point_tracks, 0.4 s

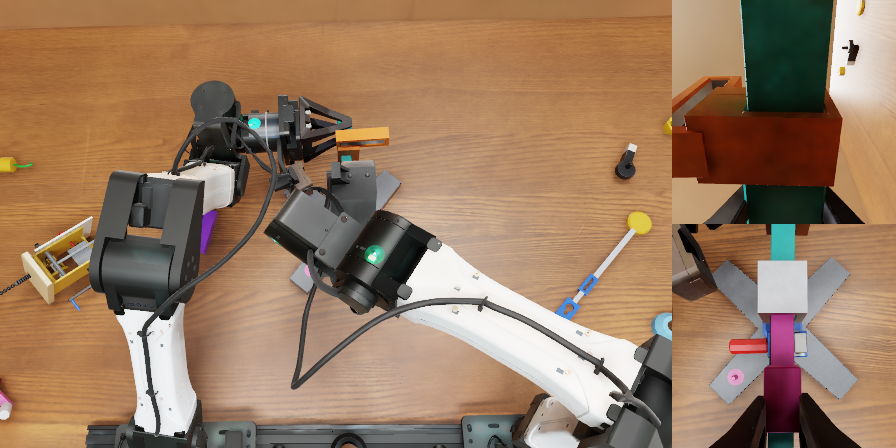R 21 10 747, -2 -18 98, 100 -7 1, 17. L 10 -139 831, 100 -6 1, 1 32 95, 30. Camera 913, 0 -34 -94
0: (357.4, 252.8, 0.629)
1: (338.2, 232.6, 0.747)
2: (366.4, 230.6, 0.747)
10: (260.2, 132.9, 0.830)
11: (342.7, 136.3, 0.855)
12: (342.7, 119.8, 0.808)

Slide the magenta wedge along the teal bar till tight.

0: (356.7, 239.2, 0.635)
1: (344.2, 220.9, 0.753)
2: (359.3, 219.9, 0.753)
10: (261.2, 134.7, 0.834)
11: (343.3, 133.2, 0.843)
12: (343.1, 126.3, 0.824)
